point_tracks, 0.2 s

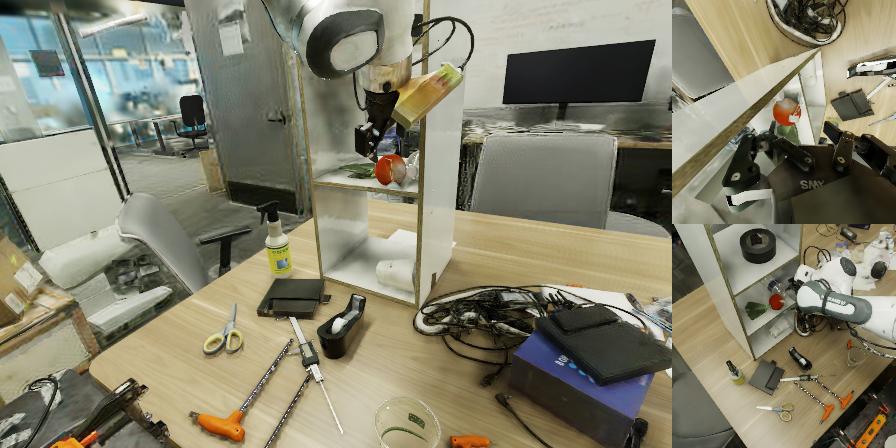R 108 -159 696, 17 51 84, -70 66 -26, 79. Camera 563, -7 -91 -41
0: (384.9, 101.3, 0.595)
1: (402.7, 134.4, 0.709)
2: (371.6, 163.0, 0.683)

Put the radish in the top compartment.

0: (388.7, 100.3, 0.609)
1: (406.2, 131.8, 0.723)
2: (374.5, 159.5, 0.700)
